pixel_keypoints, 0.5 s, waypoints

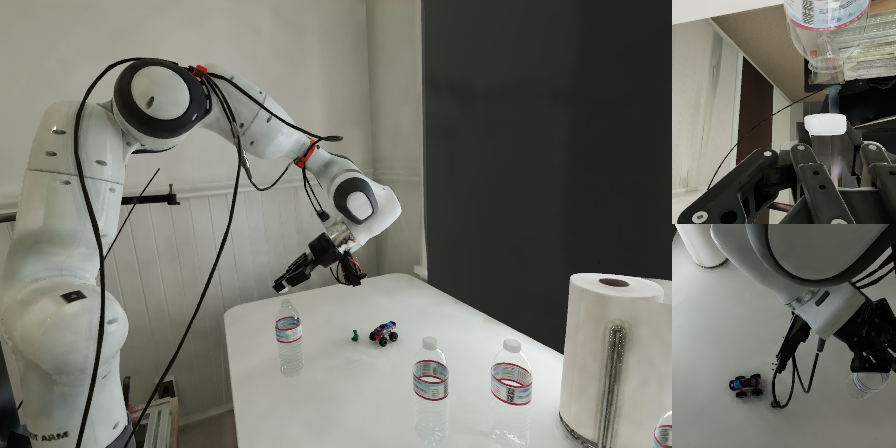R -136 147 791, -79 60 8, 6 21 -98, 27. Camera 521, -6 -98 -19

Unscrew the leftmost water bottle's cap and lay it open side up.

R482540495443584478443588511
